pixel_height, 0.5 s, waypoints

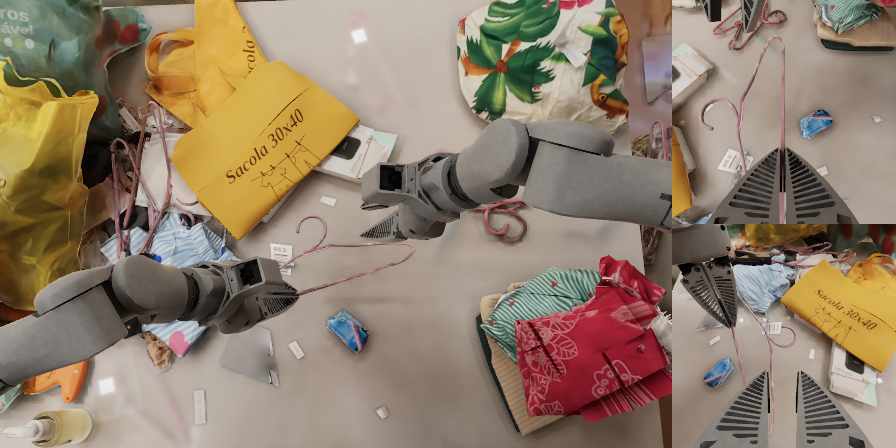R -30 883 227, -50 86 3, 4 -1 100, 36. L -165 949 120, 41 91 10, 30 -3 -95, 3. Camera 1056, -9 97 24, 100 9 0

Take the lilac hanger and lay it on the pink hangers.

R370220173500500500501 L294279122505507499497
